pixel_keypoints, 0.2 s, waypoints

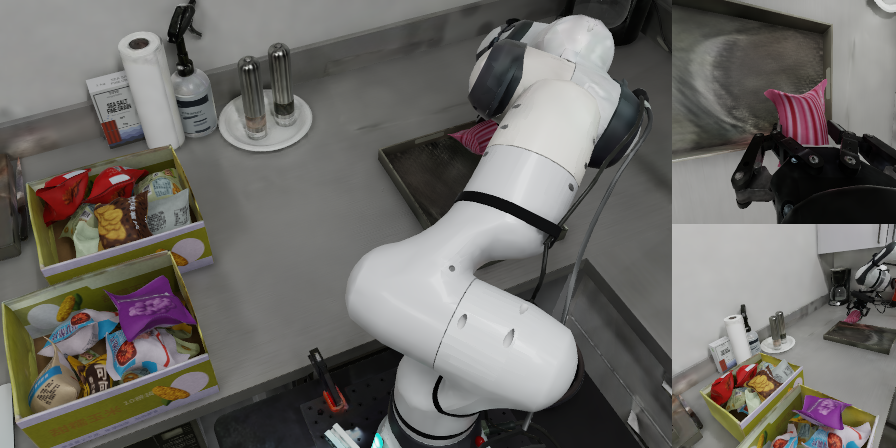R 337 -195 1489, -32 44 84, -32 -88 35, 76. Camera 1103, -1 -65 -76

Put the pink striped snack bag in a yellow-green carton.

R679319497657393498642343496
